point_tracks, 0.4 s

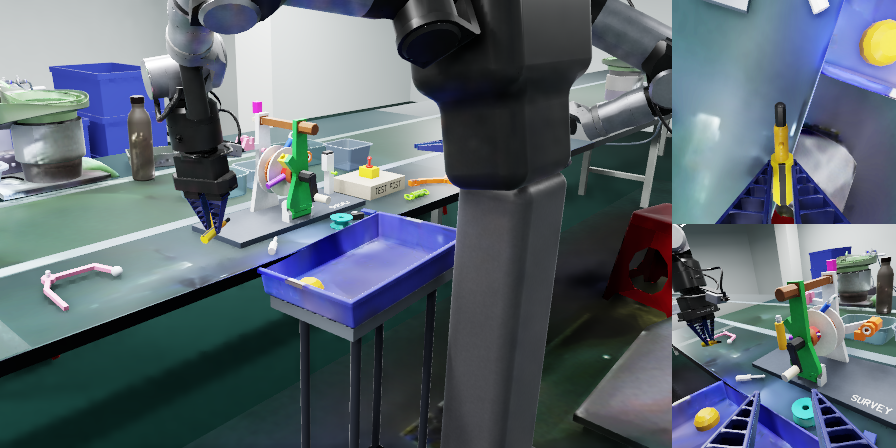R 182 -168 1353, -100 -1 -5, -5 -21 98, 39. L -221 8 1139, 12 89 44, 91 9 -41, 16. Camera 473, 1 -94 -33
0: (475.3, 147.2, 1.359)
1: (422.9, 147.4, 1.324)
2: (417.9, 144.9, 1.382)
10: (199.8, 166.7, 1.085)
11: (222.1, 229.0, 1.131)
12: (205.9, 227.3, 1.146)

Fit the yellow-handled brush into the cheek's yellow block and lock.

0: (475.4, 147.3, 1.359)
1: (422.9, 147.4, 1.324)
2: (418.0, 144.9, 1.382)
10: (217.2, 151.8, 1.090)
11: (240.6, 210.1, 1.149)
12: (231.7, 209.2, 1.158)
